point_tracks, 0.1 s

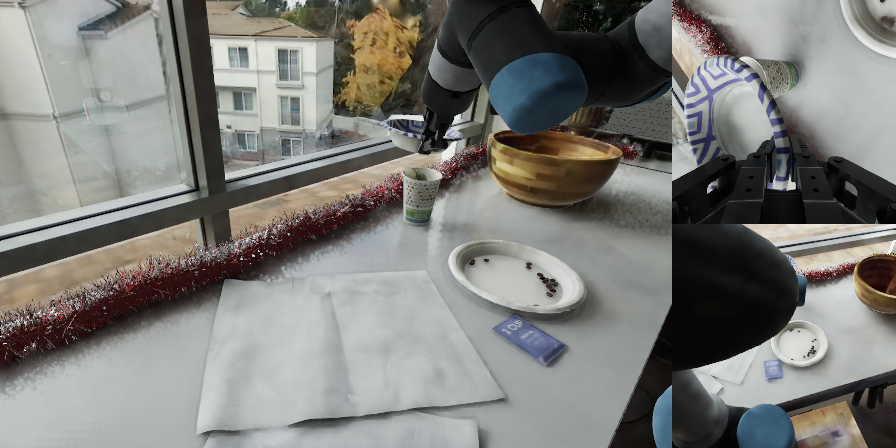R 154 -138 649, -4 42 91, -11 90 -42, 10. Camera 390, 3 -89 -45
0: (448.3, 90.6, 0.540)
1: (426.5, 135.8, 0.655)
2: (426.4, 149.8, 0.643)

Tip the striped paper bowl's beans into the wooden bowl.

0: (400.1, 157.8, 0.549)
1: (388.7, 190.2, 0.665)
2: (389.1, 205.2, 0.652)
